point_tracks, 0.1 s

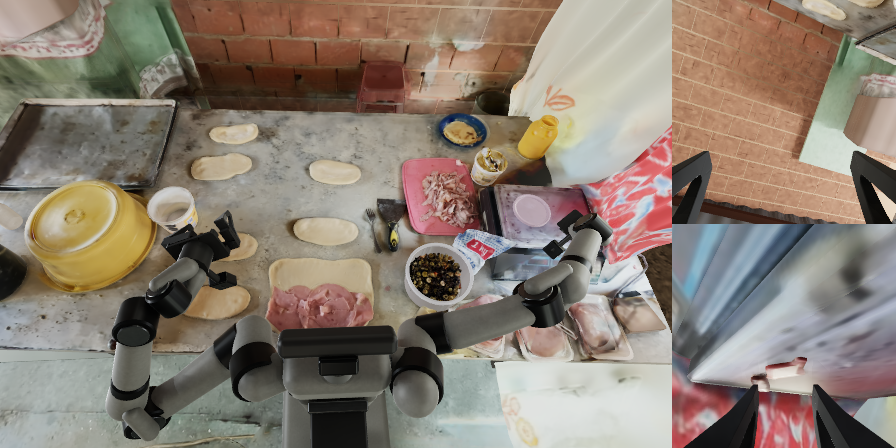R 734 26 1113, 51 13 85, -54 -72 43, 33. L -265 -3 765, -4 -63 78, -93 30 19, 89. Camera 1102, 1 -51 -86
0: (580.7, 228.0, 1.011)
1: (585.8, 239.3, 1.102)
2: (571.4, 226.3, 1.125)
10: (194.0, 263.7, 0.672)
11: (186.5, 230.3, 0.776)
12: (231.8, 214.6, 0.755)

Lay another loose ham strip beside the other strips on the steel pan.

0: (580.4, 227.1, 1.010)
1: (585.3, 238.3, 1.101)
2: (571.2, 225.8, 1.123)
